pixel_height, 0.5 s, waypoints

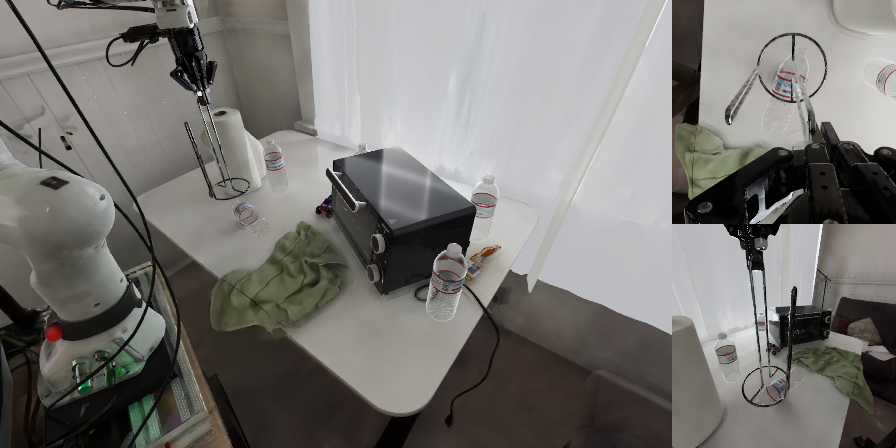R -363 257 869, 0 100 -2, 52 1 85, 6. Camera 635, -4 62 78, 100 7 0

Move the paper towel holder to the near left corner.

R147106353501504500494
